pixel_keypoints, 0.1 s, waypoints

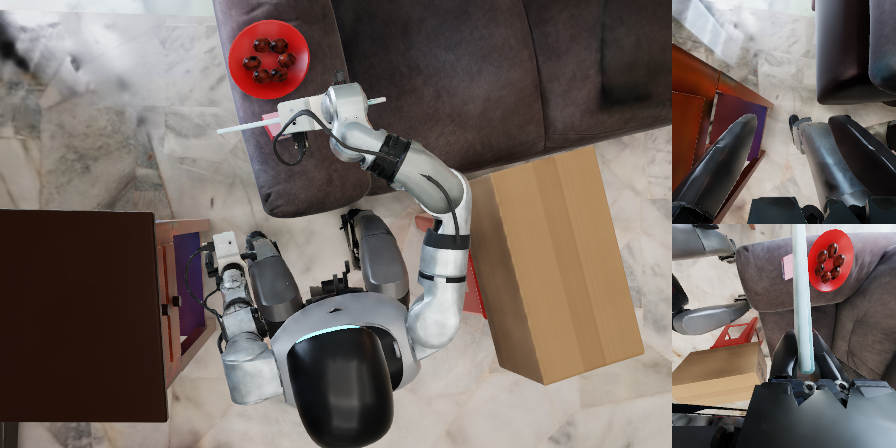R -9 -187 958, -15 -17 97, -19 -96 -20, 8. L -246 50 1342, -23 -51 83, 97 -22 13, 78. Camera 1898, 5 2 -100

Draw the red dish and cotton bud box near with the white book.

R498321480490321480487303480 L399577500
